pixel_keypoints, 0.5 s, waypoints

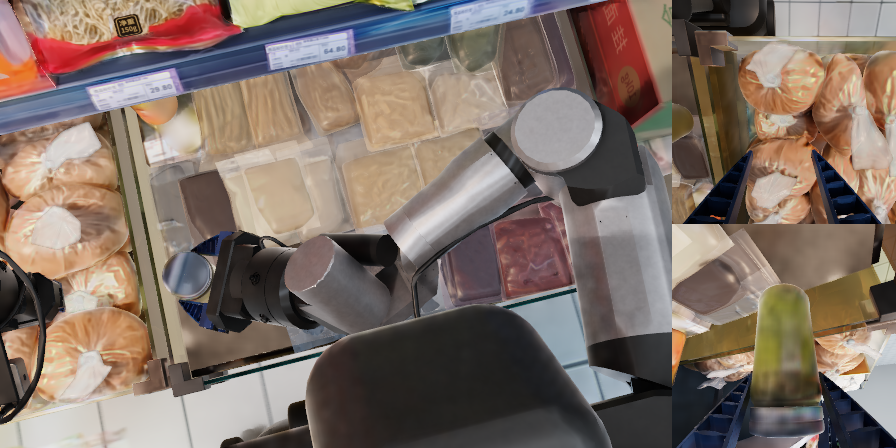R -188 69 943, -70 -1 72, -19 97 -17, 61. L -377 111 909, 2 26 97, -97 24 -5, 57. Camera 1099, 0 -17 -98

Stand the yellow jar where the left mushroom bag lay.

R423617549369589540366642546 L157608500169642500233619500
